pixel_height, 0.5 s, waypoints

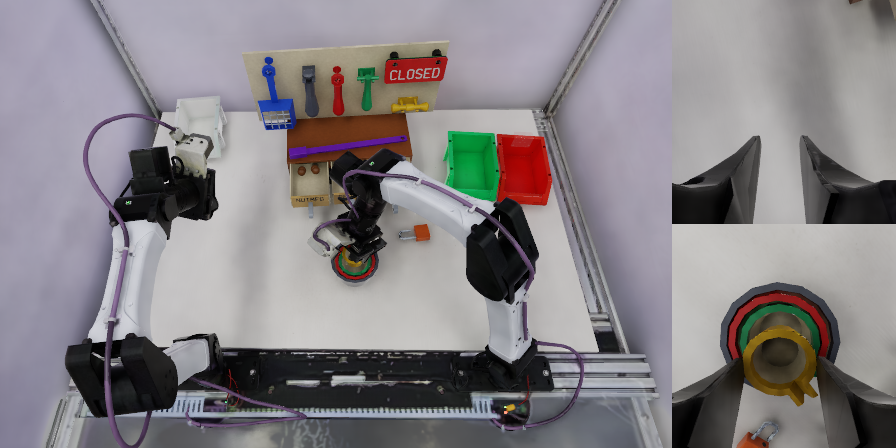R 15 844 403, -35 87 -34, -69 0 73, 55. L -291 756 479, 19 71 68, 97 0 -26, 28. Camera 957, -2 87 49, 100 3 0

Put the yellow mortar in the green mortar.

R354252109500501501483 L207202201500500500501
